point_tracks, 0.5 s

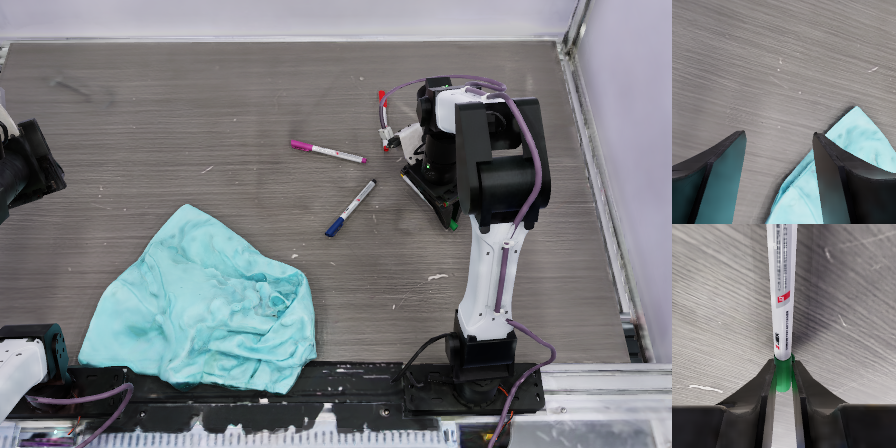R 185 -12 1271, 0 54 84, 80 -51 32, 12. L -419 -70 1072, -9 -37 92, 95 -31 -3, 50. Camera 1070, 0 -56 -83
0: (456.9, 174.2, 1.170)
1: (439.9, 221.9, 1.266)
2: (454.6, 212.0, 1.276)
10: (12.0, 203.8, 0.961)
11: (61.3, 166.2, 1.071)
12: (14.3, 181.8, 1.073)

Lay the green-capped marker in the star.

0: (456.1, 178.8, 1.182)
1: (436.2, 230.7, 1.272)
2: (458.4, 216.1, 1.289)
10: (12.0, 204.3, 0.961)
11: (61.3, 167.2, 1.071)
12: (14.6, 182.7, 1.073)
